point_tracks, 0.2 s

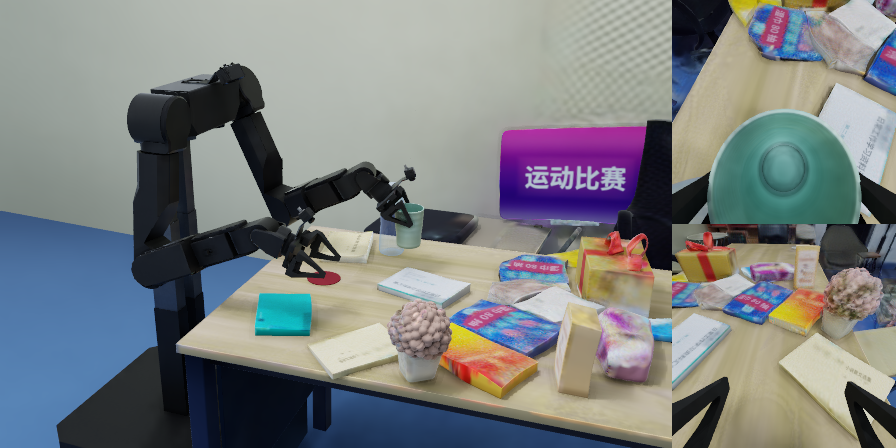R -18 94 1673, 88 44 -17, -33 32 -89, 99. L 199 -16 1973, 71 68 15, -14 35 -93, 76. Camera 820, 0 -94 -34
0: (282.8, 241.8, 1.693)
1: (336.7, 255.5, 1.726)
2: (319.1, 275.0, 1.620)
10: (377.9, 187.6, 1.955)
11: (408.3, 224.3, 1.929)
12: (409.8, 212.2, 2.018)

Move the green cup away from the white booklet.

10: (390.1, 188.9, 1.950)
11: (420.4, 225.7, 1.929)
12: (420.4, 214.6, 2.012)
